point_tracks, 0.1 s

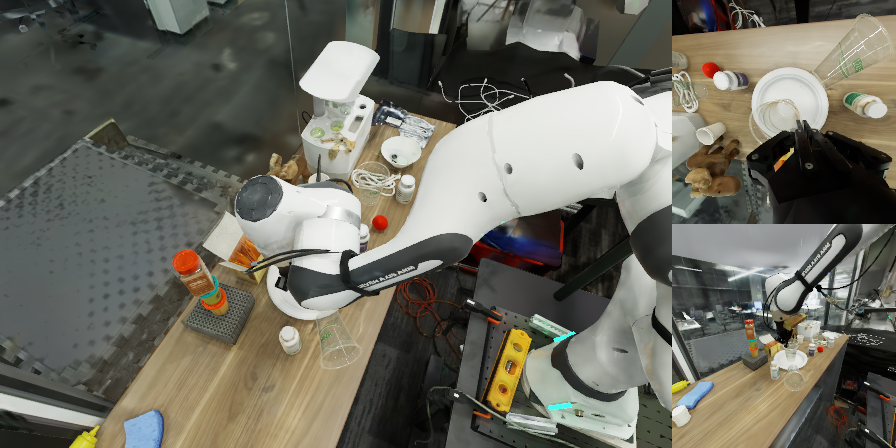R -77 103 787, 8 41 91, -39 85 -34, 2. Camera 835, 0 -57 -82
0: (290.0, 252.9, 0.678)
1: (303.1, 266.4, 0.791)
2: (298.8, 275.6, 0.783)

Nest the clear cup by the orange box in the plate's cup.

0: (289.6, 252.6, 0.681)
1: (302.9, 266.0, 0.794)
2: (298.5, 275.2, 0.786)
